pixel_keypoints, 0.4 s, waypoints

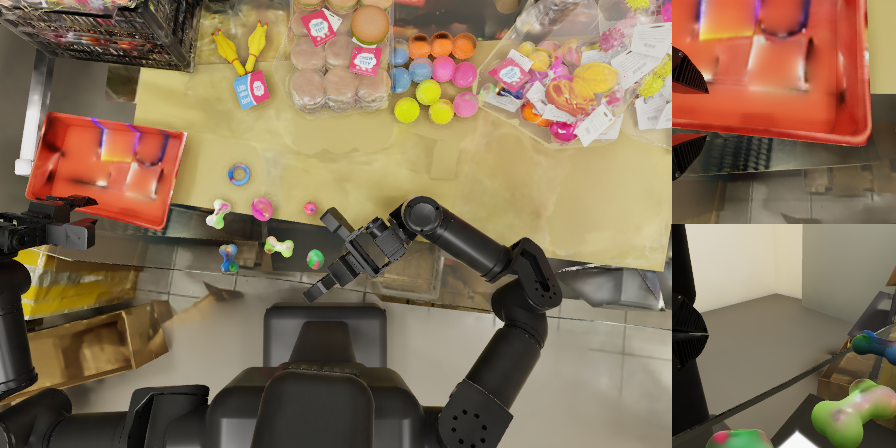R -61 166 957, -71 59 38, 31 -22 92, 0. L -566 -28 951, 10 -20 97, -16 96 22, 34. Camera 1044, 1 -6 -100

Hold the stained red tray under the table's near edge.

R509567500 L213500501251501500254472503
